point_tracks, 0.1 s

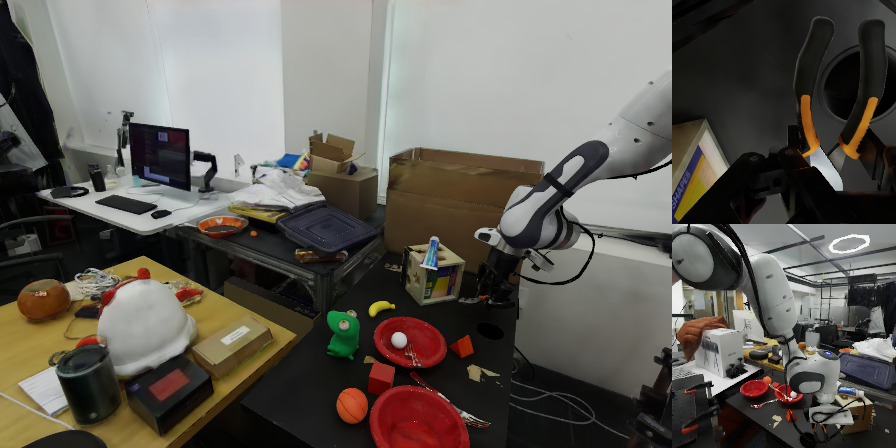R 424 222 935, -20 91 36, 4 37 -93, 46. Camera 610, 2 -93 -37
0: (500.3, 265.2, 0.891)
1: (479.1, 294.9, 0.965)
2: (489.7, 308.6, 0.904)

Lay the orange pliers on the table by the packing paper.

0: (495.5, 272.1, 0.923)
1: (476.9, 304.0, 0.978)
2: (480.7, 309.3, 0.955)
